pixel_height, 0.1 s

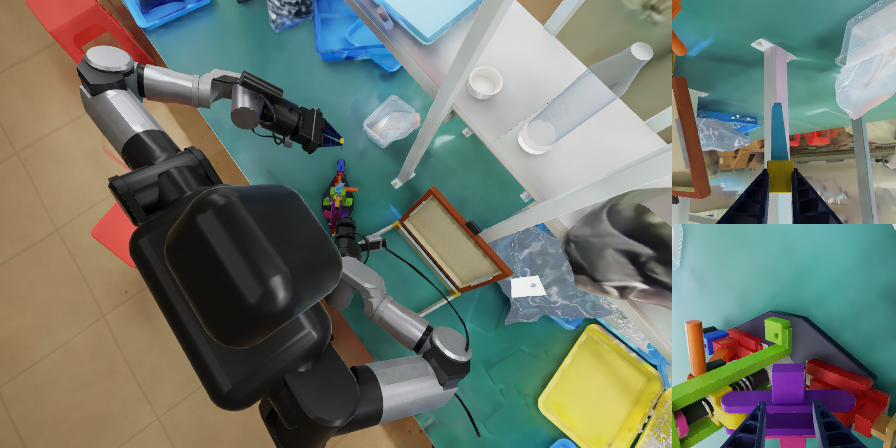R 23 958 234, 9 70 71, -5 71 -70, 30. L 7 828 437, 77 64 -6, 8 -1 100, 15. Camera 1044, 0 97 23, 100 0 0

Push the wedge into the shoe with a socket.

R344221087500500500499 L339148160500498500485
